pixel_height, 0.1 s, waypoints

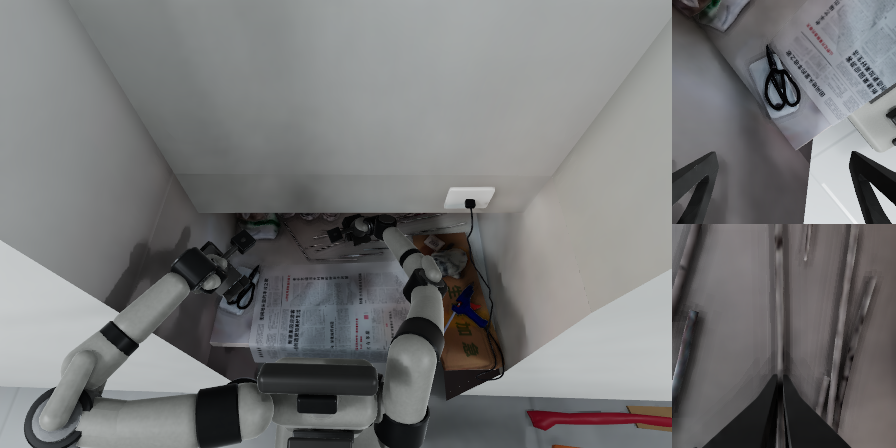R 19 1226 642, -36 93 8, -36 -22 91, 4. L -283 896 377, 1 95 31, 73 21 -66, 89. Camera 1241, -2 87 50, 100 2 0

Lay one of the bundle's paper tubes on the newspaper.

R348236033501498501496
